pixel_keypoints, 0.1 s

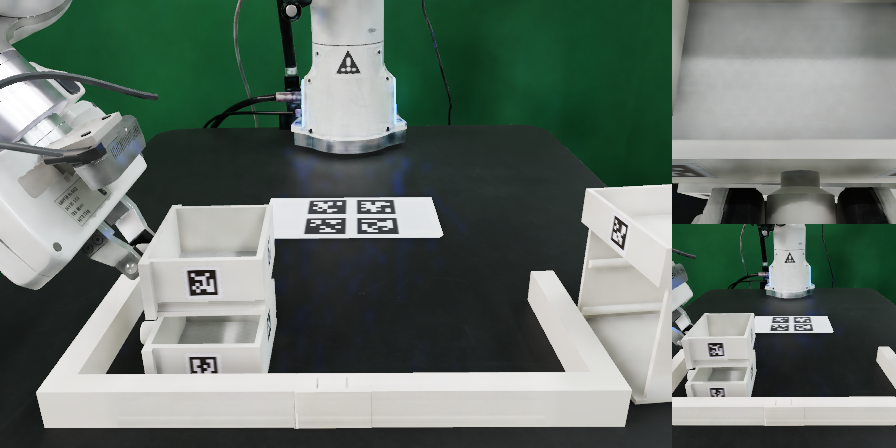R -149 20 482, 65 69 31, 2 38 -92, 18. Camera 296, -2 -92 -39

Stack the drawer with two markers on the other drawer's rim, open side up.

R164379490299545473293562507
